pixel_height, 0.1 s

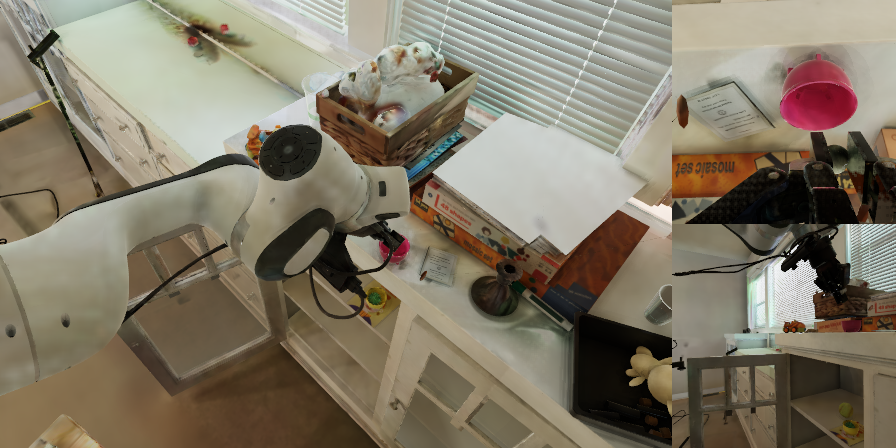R 82 593 467, 39 85 36, -67 -1 74, 16. Camera 1081, 0 77 63, 100 0 0

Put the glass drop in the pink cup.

R387233481500500500485
